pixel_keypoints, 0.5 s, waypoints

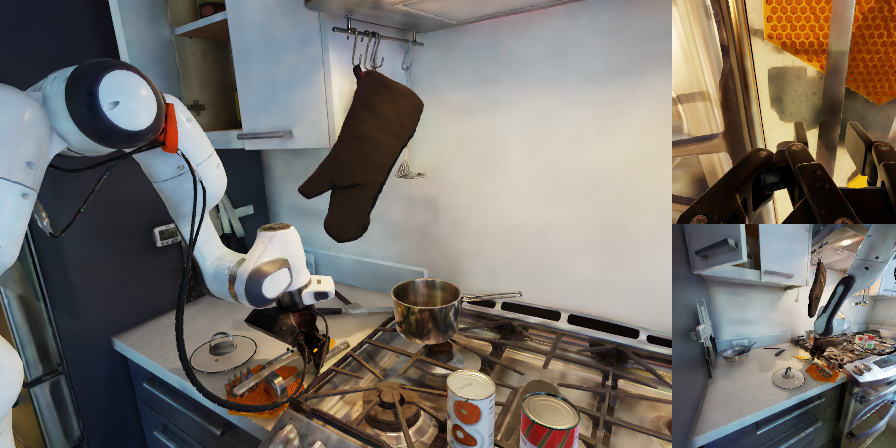R -53 318 935, 20 91 36, -73 -10 67, 35. Camera 568, -8 -96 -26

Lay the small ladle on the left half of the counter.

R466646504487716503469702508
